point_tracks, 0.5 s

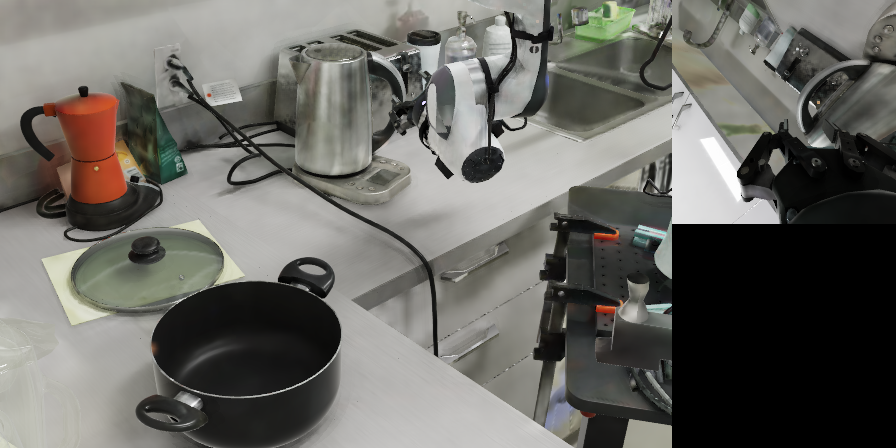R 136 -251 1538, -24 -48 84, -75 64 15, 62. Camera 751, 0 -87 -50
0: (432.2, 111.4, 1.437)
1: (426.9, 72.7, 1.532)
2: (393.0, 102.3, 1.544)

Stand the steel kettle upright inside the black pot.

0: (428.3, 114.7, 1.455)
1: (421.8, 76.5, 1.550)
2: (389.3, 106.3, 1.562)
